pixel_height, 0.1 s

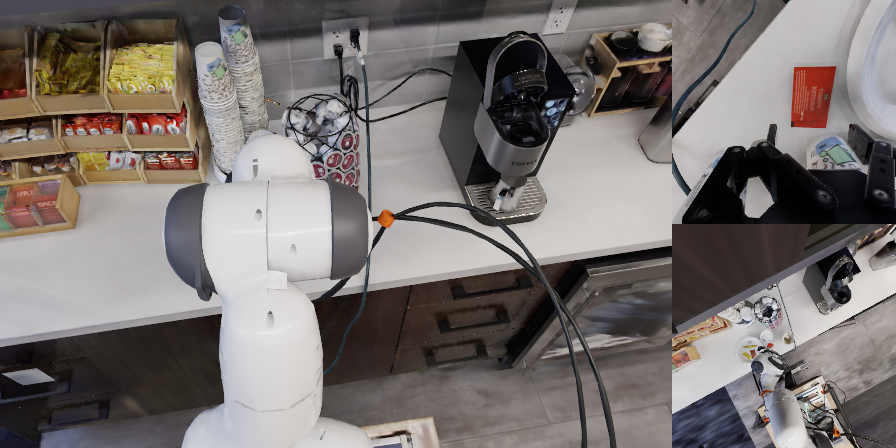R -127 1018 652, 13 97 18, -81 0 58, 69. Camera 1078, -1 81 58, 100 1 0

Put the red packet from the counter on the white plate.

R287252043500500500493
